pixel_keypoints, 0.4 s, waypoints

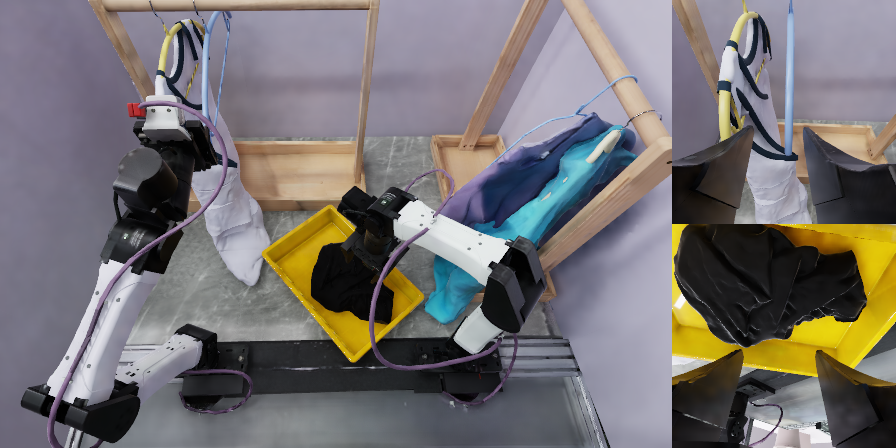R 65 105 880, -1 42 91, 75 60 -27, 73. L -269 -173 669, -6 -90 44, 100 -4 5, 50. Camera 952, 1 -52 -86

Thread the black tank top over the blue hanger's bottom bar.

R531534512515552507541586499 L345437484372349476336350478
